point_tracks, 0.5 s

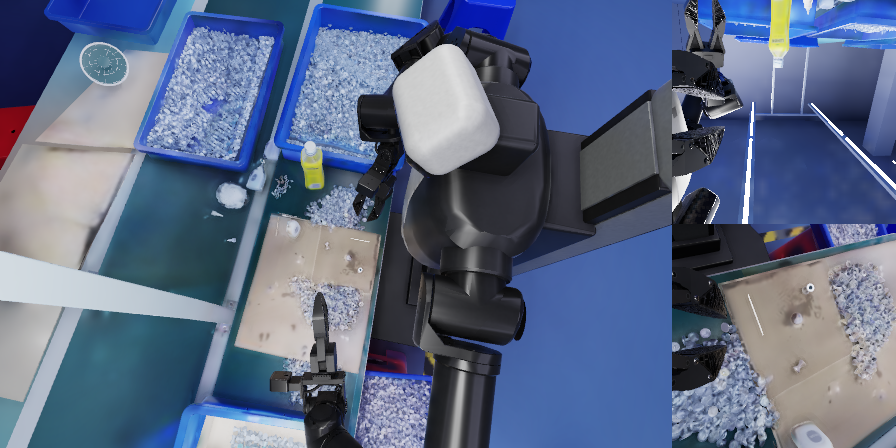R 84 -25 1032, -23 65 72, -85 -50 18, 28. L -39 173 794, -8 -100 -1, -6 2 -100, 28. Camera 1047, 0 -30 -95
0: (376.4, 186.7, 0.945)
1: (370.7, 219.7, 1.027)
2: (357.0, 211.8, 1.036)
10: (323.4, 349.8, 0.796)
11: (317.9, 301.0, 0.770)
12: (320.3, 296.1, 0.818)

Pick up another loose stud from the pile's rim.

0: (376.9, 189.0, 0.966)
1: (372.2, 219.0, 1.056)
2: (359.0, 211.1, 1.064)
10: (323.3, 349.9, 0.796)
11: (317.8, 301.1, 0.770)
12: (320.2, 296.2, 0.818)
